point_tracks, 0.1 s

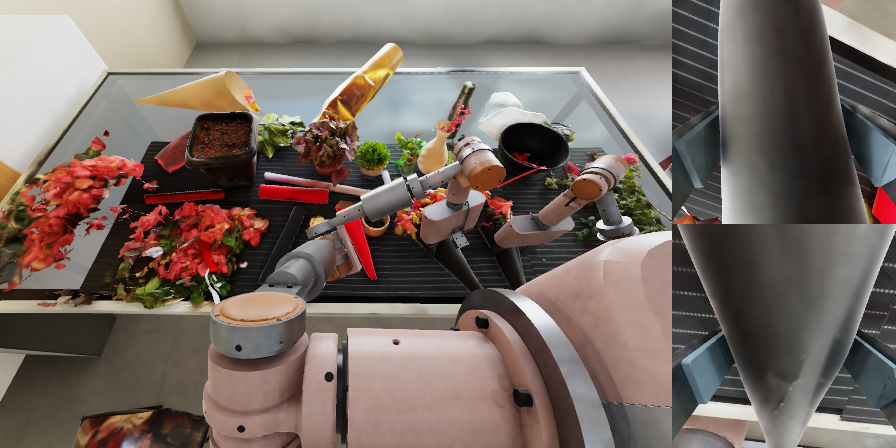R 486 75 762, 1 50 87, 99 -9 4, 66. L 280 65 701, 12 69 72, -92 35 -18, 66. Camera 757, -1 -50 -87
0: (532.4, 230.2, 0.658)
1: (491.4, 251.7, 0.761)
2: (520.6, 248.7, 0.764)
10: (451.3, 216.3, 0.615)
11: (428.6, 254.7, 0.693)
12: (456.2, 242.8, 0.709)

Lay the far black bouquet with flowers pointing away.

0: (528.9, 232.9, 0.670)
1: (489.6, 253.9, 0.772)
2: (517.7, 250.9, 0.775)
10: (451.3, 216.2, 0.615)
11: (430.5, 253.8, 0.694)
12: (454.4, 243.5, 0.708)
